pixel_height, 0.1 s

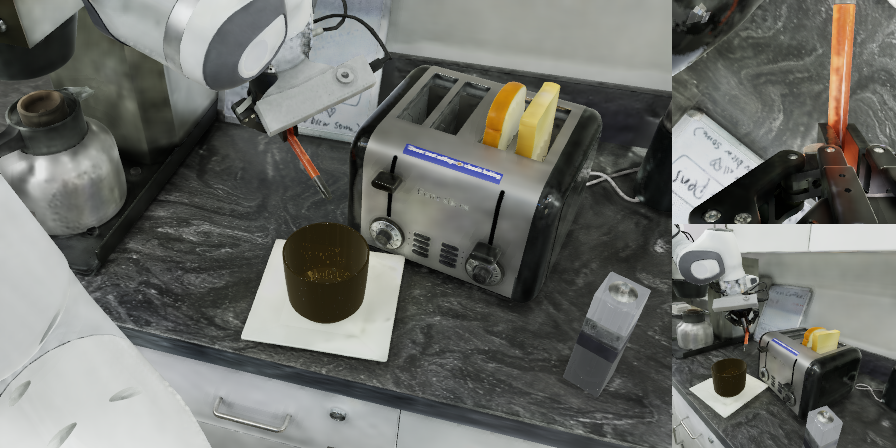R -64 536 773, 2 94 35, -87 19 -46, 11. Camera 700, 0 68 74, 100 0 0

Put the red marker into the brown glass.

R288126199515495506489
